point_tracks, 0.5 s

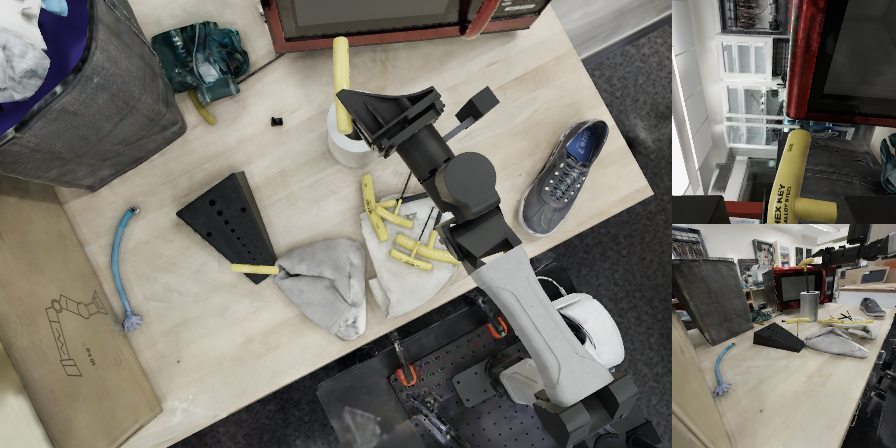R 12 -160 611, -59 -81 2, 4 0 100, 18. Camera 896, 0 -4 -100
0: (399.4, 175.7, 0.608)
1: (344.8, 97.3, 0.592)
2: (345.4, 104.9, 0.630)

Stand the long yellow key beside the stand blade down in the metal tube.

0: (389.9, 171.3, 0.622)
1: (338.2, 96.8, 0.623)
2: (339.7, 101.3, 0.643)
